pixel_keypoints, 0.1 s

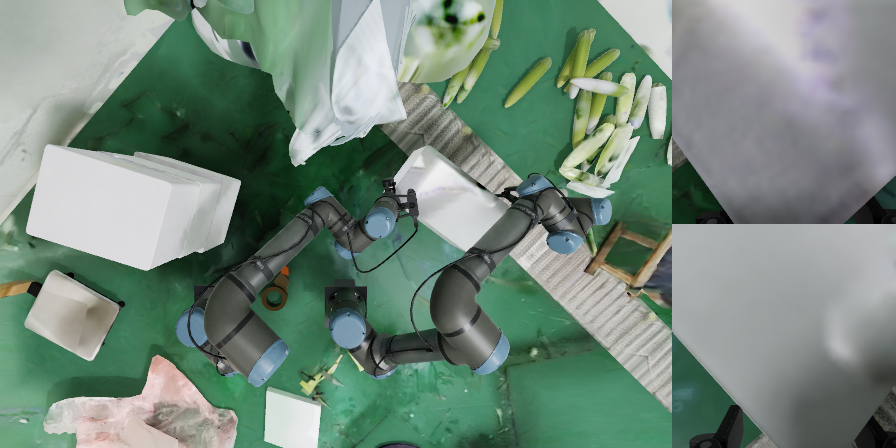R 550 -59 1205, -57 -9 82, -15 -97 -20, 73. L 201 -102 1197, 30 -32 90, 21 94 27, 70. Camera 1565, 0 10 -99

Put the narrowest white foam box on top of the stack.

R694476483659491484658456485 L552470482560472482556438484
